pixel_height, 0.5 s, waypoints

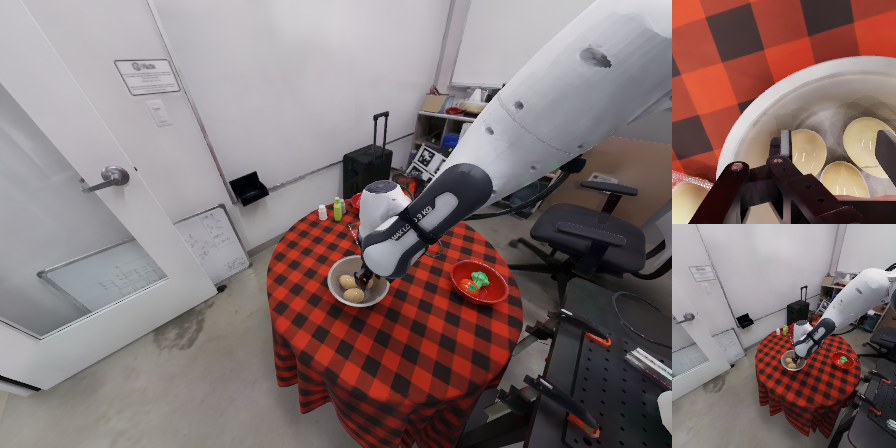R 83 568 408, 0 100 0, -75 0 -66, 61. Camera 643, -3 63 78, 100 5 0

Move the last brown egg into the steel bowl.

R374258108501525500501
